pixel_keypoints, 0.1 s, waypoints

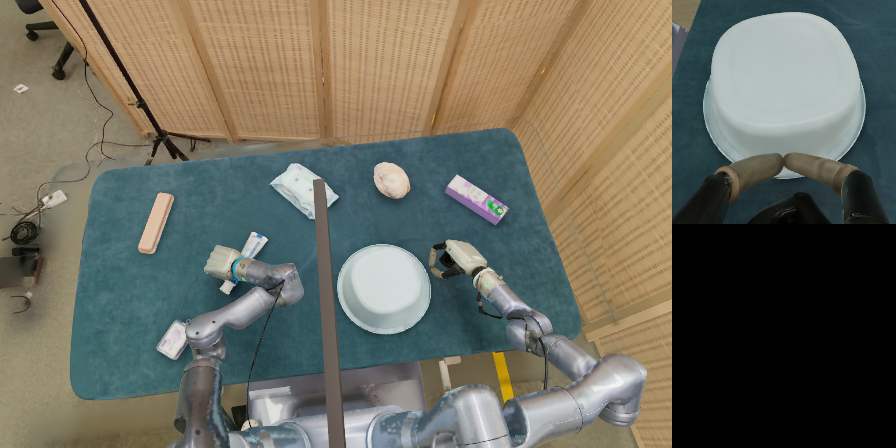R 249 115 1175, -65 42 63, -17 -89 42, 0, tips 7 103 104, -4 108 139, -13 81 90, -30 76 87, -48 78 84. L -276 107 1250, 22 5 97, -90 -36 22, 69, tips 8 78 132, 23 137 143, 29 76 97, 41 77 77, 57 76 69. Camera 1231, -1 -42 -91

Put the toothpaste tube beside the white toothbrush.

R637538501600570502598559502i500500500 L381559500390548499415565501
